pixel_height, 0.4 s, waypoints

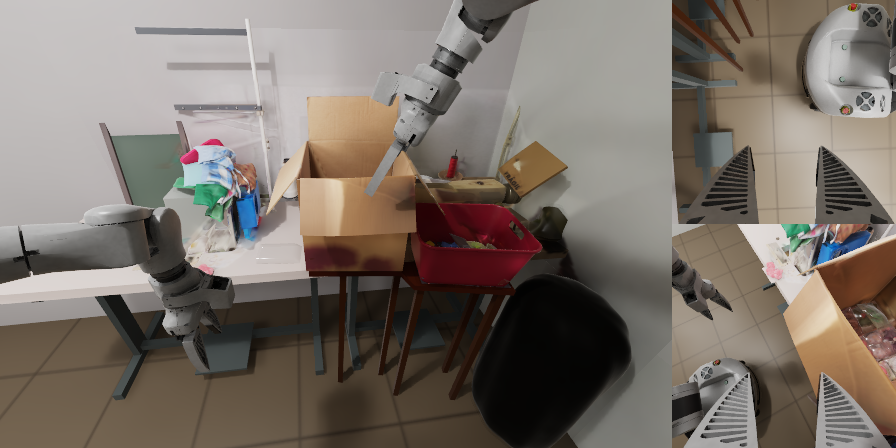R 92 245 565, -39 92 11, 35 4 94, 86. L -290 584 381, 6 100 1, 8 1 -100, 85. Base. Camera 662, 0 54 84, 100 -1 0

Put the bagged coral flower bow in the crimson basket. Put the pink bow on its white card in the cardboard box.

R376182416500500500499 L211347077500500500499 B519501507
